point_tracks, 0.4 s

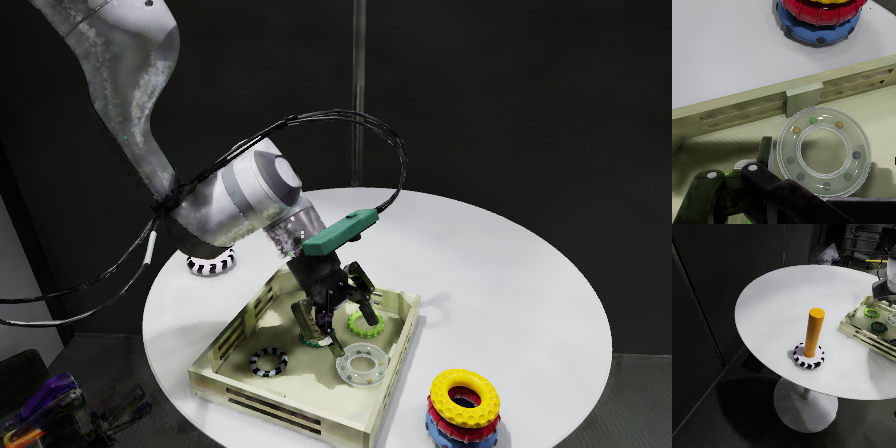R 36 180 684, 51 86 1, -62 37 -69, 88. Camera 548, 0 -88 -48
0: (319.8, 273.5, 0.683)
1: (378.3, 321.8, 0.721)
2: (337.6, 360.4, 0.646)

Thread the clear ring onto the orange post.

0: (324.0, 289.2, 0.691)
1: (381.5, 336.1, 0.729)
2: (341.6, 376.0, 0.655)
